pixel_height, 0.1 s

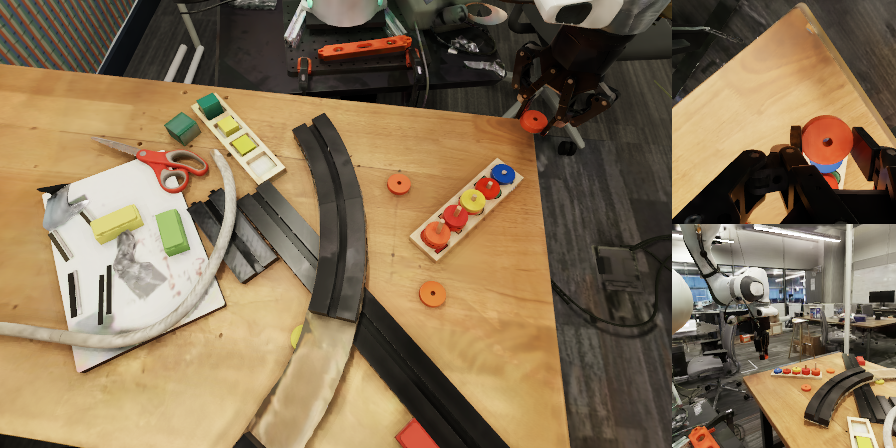R 299 442 402, -2 100 -1, 69 1 -72, 37. Camera 535, 0 89 45, 100 0 0

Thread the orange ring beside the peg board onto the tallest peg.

R528122122501503498464
